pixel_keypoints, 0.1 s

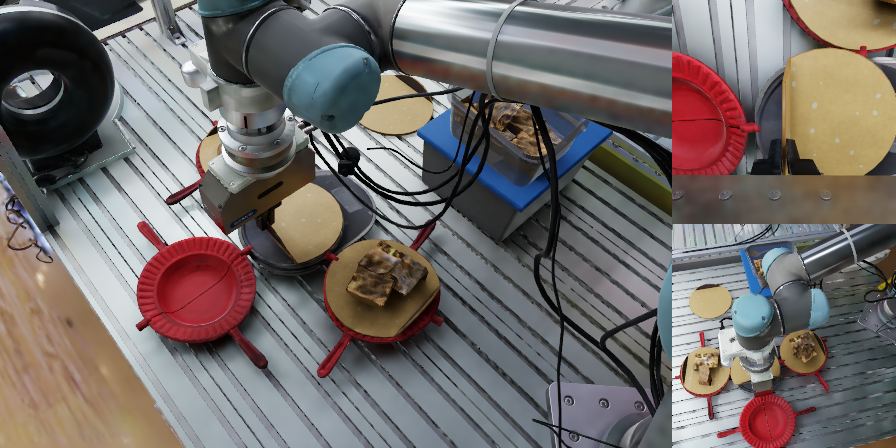R -99 -4 802, -2 58 81, 77 -51 39, 3. Camera 729, 2 -59 -81

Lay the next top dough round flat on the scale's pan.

R420426513422513513433504510
